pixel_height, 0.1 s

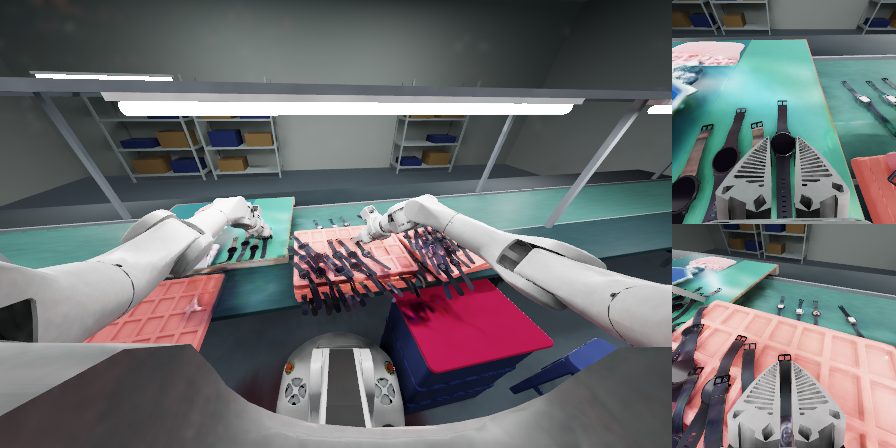R 97 544 693, -33 74 58, 87 0 50, 17. L -358 589 773, -10 77 63, 99 0 15, 43. Base. Camera 669, 0 55 84, 100 -1 0

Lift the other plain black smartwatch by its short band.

R356240124500500500490 L266237079500500500509 B500500500
